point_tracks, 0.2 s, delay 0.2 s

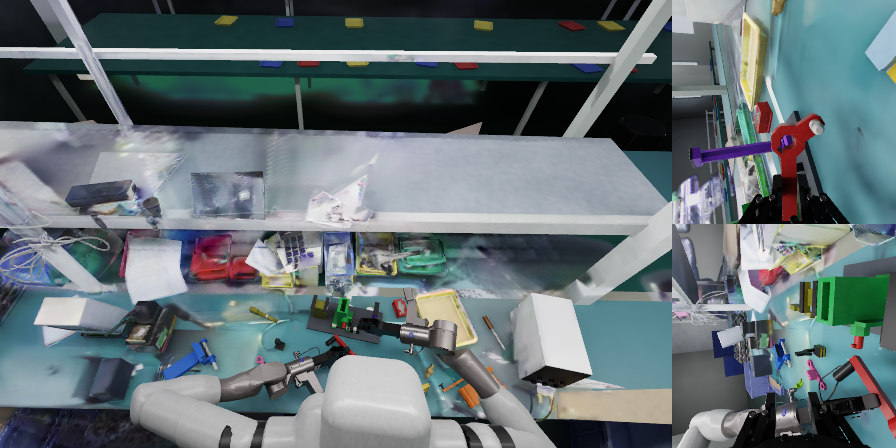R 75 320 1002, -90 -1 44, 33 65 69, 30. L 34 439 1084, 83 -9 55, -28 79 55, 14. Camera 1192, 1 -63 -77
0: (396.4, 330.4, 0.949)
1: (357.2, 321.1, 0.985)
2: (361.5, 327.8, 1.019)
10: (315.6, 363.0, 1.018)
11: (344.3, 354.2, 1.093)
12: (347.2, 348.7, 1.075)

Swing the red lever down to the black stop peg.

0: (396.0, 330.4, 0.950)
1: (356.7, 321.2, 0.984)
2: (361.0, 328.0, 1.018)
10: (312.8, 371.0, 0.995)
11: (335.0, 346.5, 1.083)
12: (336.9, 344.2, 1.069)
